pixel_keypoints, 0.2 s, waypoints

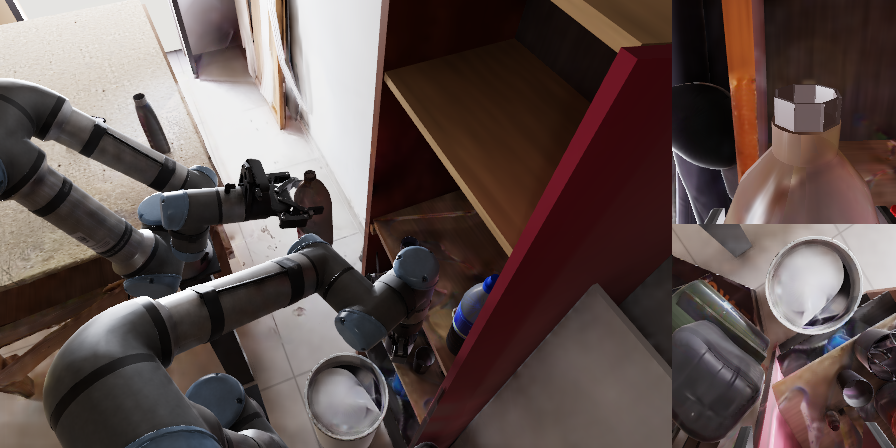R 135 256 1013, 0 60 80, 16 -79 59, 64. L -44 -62 1036, 90 -11 41, 35 75 -57, 82. Camera 1194, 0 -60 -80

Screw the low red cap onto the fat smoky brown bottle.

R590570549581638544583586546 L428466500485474511476444489
